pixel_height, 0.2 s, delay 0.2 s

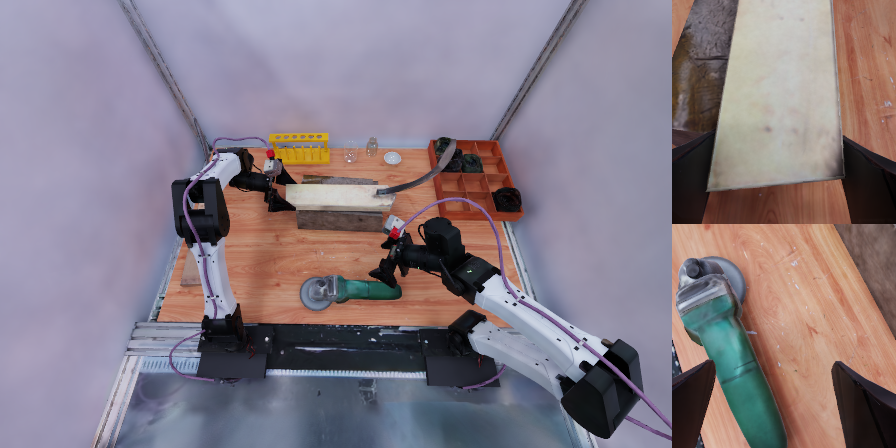R 102 697 301, -82 45 35, 42 6 91, 87. L -149 740 543, 96 29 -2, -2 -1 -100, 85. Camera 857, -1 86 51, 100 2 0

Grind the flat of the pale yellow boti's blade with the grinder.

R366272150500468478501 L294196115501501502459
